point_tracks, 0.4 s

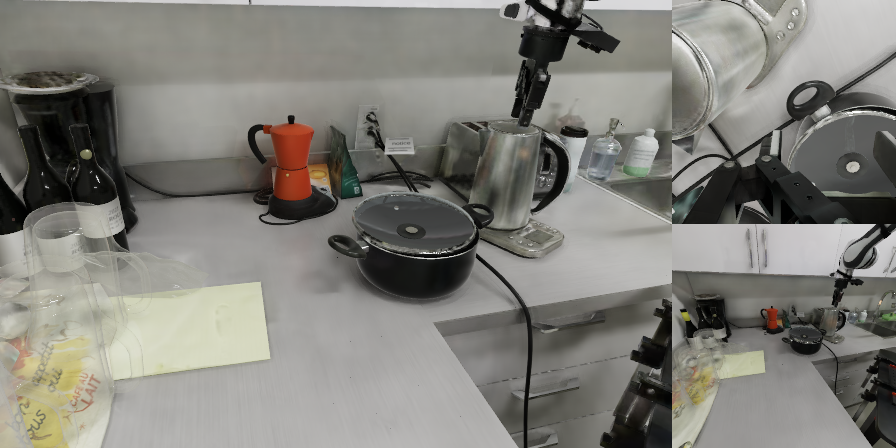R 349 -197 848, -8 85 52, -19 50 -85, 69. Camera 515, 2 -89 -46
0: (539.4, 54.3, 0.786)
1: (516.0, 113.7, 0.886)
2: (523.2, 127.8, 0.811)

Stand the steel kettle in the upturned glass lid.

0: (566.0, 59.4, 0.811)
1: (535.2, 114.6, 0.916)
2: (543.5, 130.1, 0.836)
